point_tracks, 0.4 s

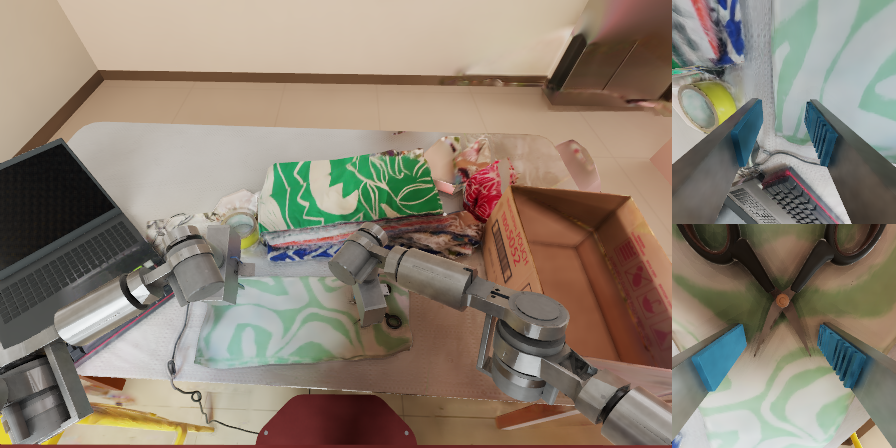R 62 204 773, 0 61 79, 19 77 -60, 66. L -226 125 749, -1 34 94, 2 94 -34, 38. Base. Head 0 53. Camera 755, 0 -61 -79
0: (365.1, 285.5, 0.679)
1: (357.6, 292.4, 0.799)
2: (366.1, 325.7, 0.748)
10: (222.6, 266.2, 0.636)
11: (238.4, 289.8, 0.739)
12: (240.3, 265.0, 0.759)
base: (0.000, 0.000, 0.000)
head: (0.000, 0.920)

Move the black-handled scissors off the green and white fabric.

0: (364.8, 286.5, 0.683)
1: (357.4, 293.4, 0.803)
2: (365.8, 325.9, 0.752)
10: (222.6, 266.2, 0.636)
11: (238.4, 289.7, 0.739)
12: (240.4, 265.2, 0.758)
base: (0.000, 0.000, -0.001)
head: (0.000, 0.918)
